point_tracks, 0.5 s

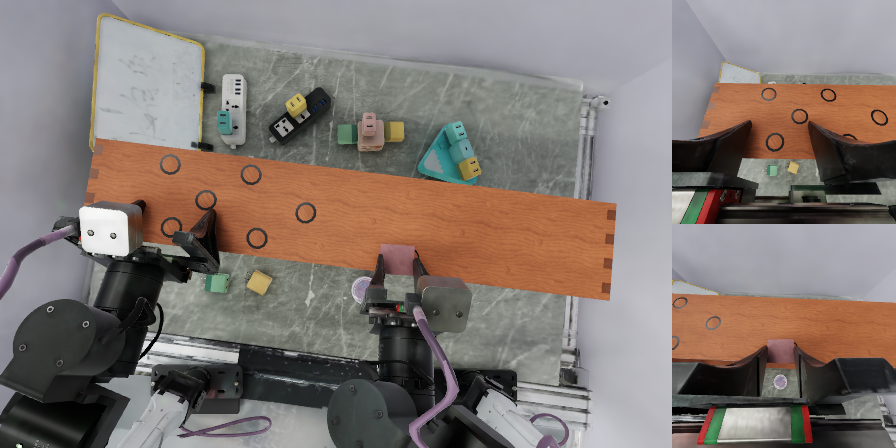R 80 50 462, 7 -91 41, 100 7 -1, 44. L -210 -16 467, 10 -91 41, 99 11 0, 91. Camera 853, 1 -7 -100
0: (399.2, 363.2, 0.413)
1: (374.0, 261.2, 0.463)
2: (423.9, 264.7, 0.462)
10: (142.8, 304.4, 0.417)
11: (215.8, 216.5, 0.467)
12: (129.9, 206.7, 0.467)

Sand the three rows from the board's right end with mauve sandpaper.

0: (457.8, 365.9, 0.428)
1: (441.6, 268.9, 0.487)
2: (479.9, 273.7, 0.477)
10: (148.9, 306.5, 0.435)
11: (220.3, 225.3, 0.495)
12: (138.2, 215.6, 0.493)
